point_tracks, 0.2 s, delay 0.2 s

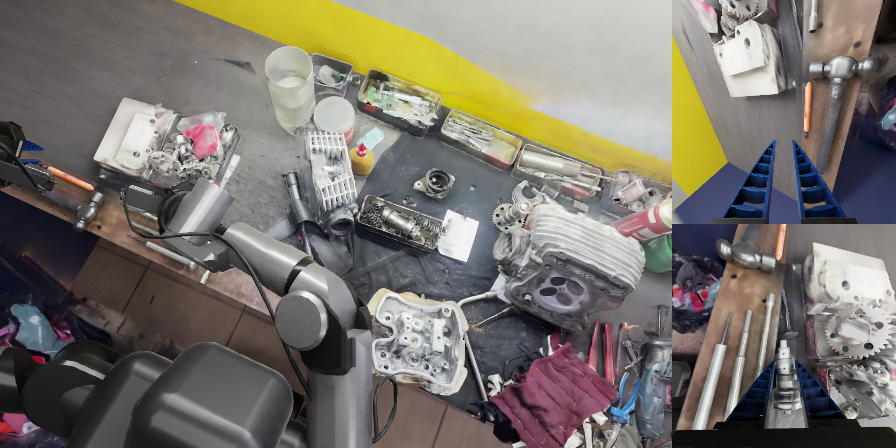R -337 -28 1033, -44 -8 90, 29 -95 6, 29. L -587 -135 953, 16 -15 98, -41 89 20, 21. Camera 1004, 0 -28 -96
0: (185.5, 214.0, 0.926)
1: (173.0, 221.5, 1.032)
2: (180.1, 199.6, 1.035)
10: (-18.2, 155.3, 0.836)
11: (32.3, 164.4, 0.958)
12: (38.3, 144.9, 0.949)

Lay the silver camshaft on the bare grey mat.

0: (186.3, 213.1, 0.927)
1: (176.0, 214.0, 1.034)
2: (178.9, 205.0, 1.035)
10: (-17.9, 155.3, 0.837)
11: (32.4, 164.5, 0.958)
12: (38.5, 144.8, 0.949)
